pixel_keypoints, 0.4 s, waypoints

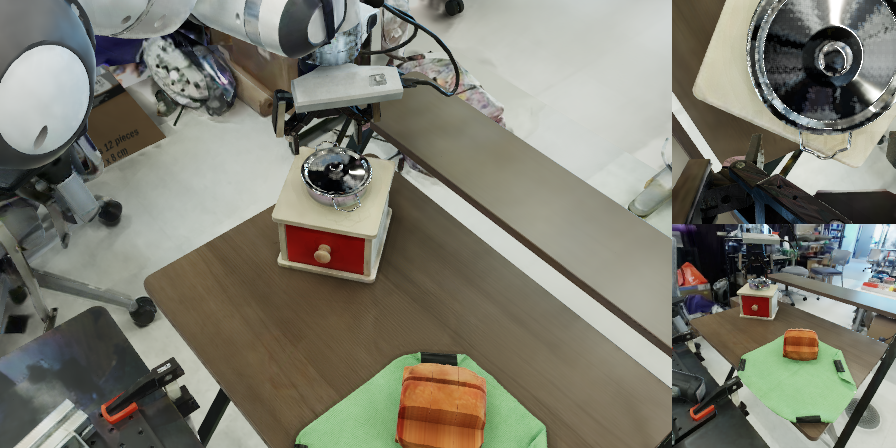R -13 -113 1022, 0 67 74, -97 18 -16, 88. Camera 817, 0 -67 -74

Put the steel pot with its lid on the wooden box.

R487255474
